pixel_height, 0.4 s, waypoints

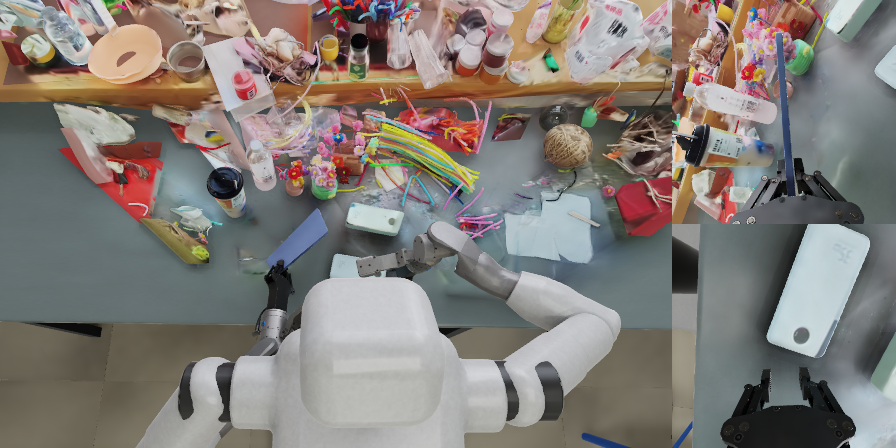R 159 1201 269, -21 98 -2, -19 -2 98, 31. L -125 1146 286, 3 36 93, 51 80 -32, 9. Camera 1256, 1 95 32, 100 -1 0

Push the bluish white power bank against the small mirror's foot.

R395278055501476497505 L289256117486517490491
